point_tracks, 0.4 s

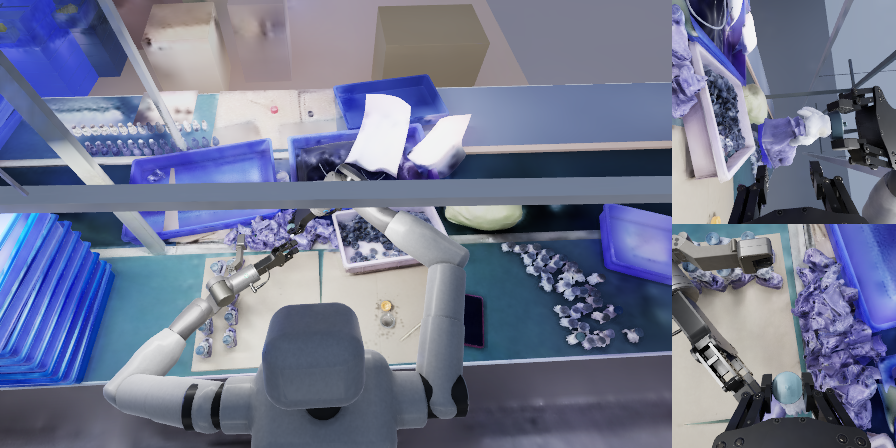R -139 8 1140, -59 41 69, 2 -85 53, 27. L -132 73 1163, 81 -50 31, 0 -53 -85, 41. Camera 1209, 0 -53 -85
0: (312.2, 209.7, 1.057)
1: (290.4, 233.3, 1.128)
2: (291.8, 220.3, 1.153)
10: (261.2, 267.6, 1.125)
11: (293.3, 242.4, 1.137)
12: (295.2, 251.7, 1.189)

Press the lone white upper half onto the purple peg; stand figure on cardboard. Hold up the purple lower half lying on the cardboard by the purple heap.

0: (311.1, 211.0, 1.059)
1: (289.8, 230.5, 1.137)
2: (290.5, 225.0, 1.148)
10: (241.7, 272.2, 1.111)
11: (274.8, 247.2, 1.123)
12: (277.0, 255.9, 1.176)
